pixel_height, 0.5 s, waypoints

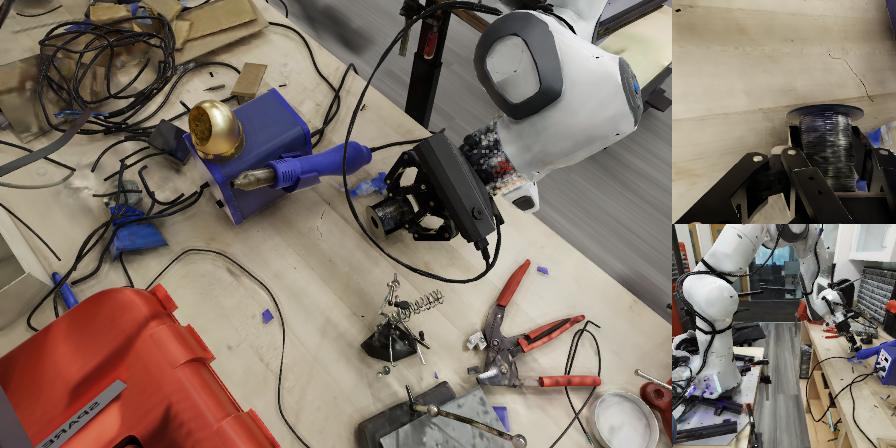R 72 618 330, -65 76 -2, -45 -37 82, 38. Camera 653, -1 89 46, 100 1 0

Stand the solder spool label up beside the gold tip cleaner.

R379187091476534477462
